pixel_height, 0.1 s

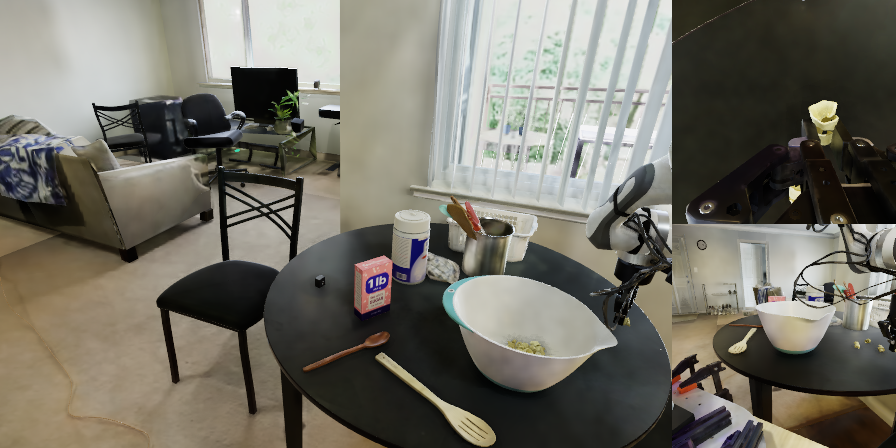R 711 649 846, 3 100 -3, -69 0 -72, 15. Camera 701, 0 42 91, 100 0 0

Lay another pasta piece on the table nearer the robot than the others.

R614322028503501504501
